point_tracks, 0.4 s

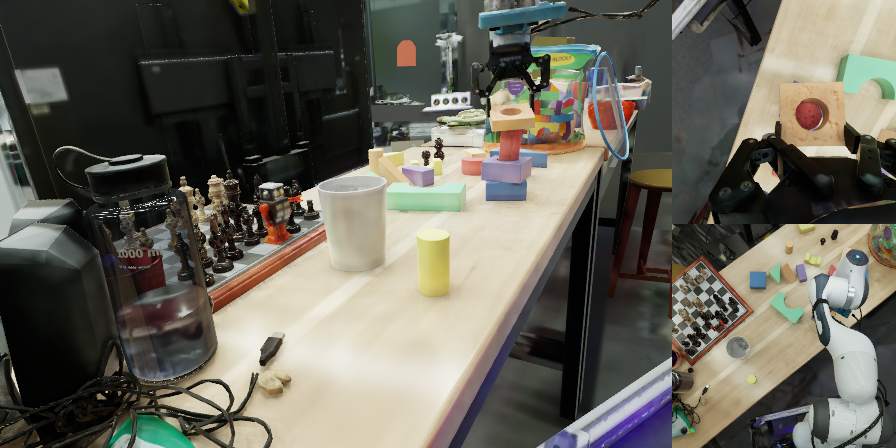R 341 -217 841, 7 99 15, -96 3 28, 73. Camera 263, -11 -94 -32
0: (509.2, 49.0, 0.823)
1: (535.8, 110.8, 0.828)
2: (484.8, 115.5, 0.855)

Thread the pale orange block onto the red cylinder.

0: (504.5, 57.5, 0.856)
1: (519.4, 116.5, 0.848)
2: (490.8, 118.5, 0.863)
